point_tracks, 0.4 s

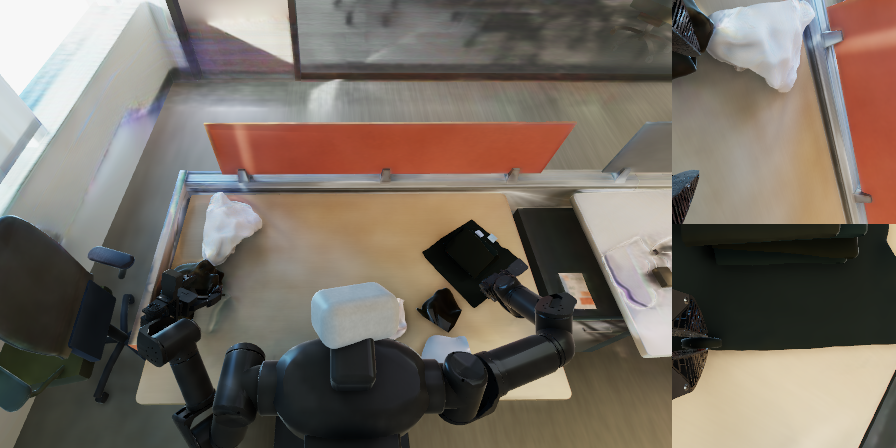R 609 279 1437, 28 32 90, 57 70 -43, 9. L -417 187 1203, 31 -32 89, 92 33 -20, 92. Camera 1366, 1 -55 -83
0: (492.6, 289.4, 1.329)
1: (486.6, 291.3, 1.443)
2: (492.0, 297.0, 1.431)
10: (186.1, 298.5, 1.096)
11: (225.3, 286.5, 1.192)
12: (196.5, 274.2, 1.214)

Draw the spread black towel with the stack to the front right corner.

0: (493.8, 291.4, 1.324)
1: (489.5, 294.4, 1.435)
2: (493.1, 298.5, 1.426)
